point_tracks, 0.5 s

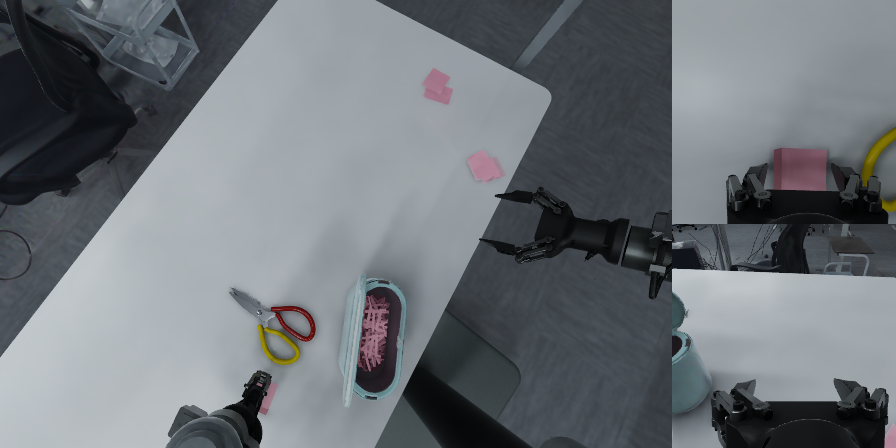R 281 -11 613, -75 -20 63, 41 -89 20, 89. L -159 352 690, -2 21 98, 37 -91 21, 74. Camera 762, 2 -21 -98
0: (568.4, 232.1, 0.537)
1: (480.8, 245.0, 0.602)
2: (499.6, 191.6, 0.623)
10: (244.0, 415.3, 0.573)
11: (267.9, 372.5, 0.700)
12: (248.8, 418.7, 0.680)

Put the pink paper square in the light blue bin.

10: (244.2, 415.4, 0.572)
11: (265.7, 378.3, 0.696)
12: (251.5, 412.7, 0.682)
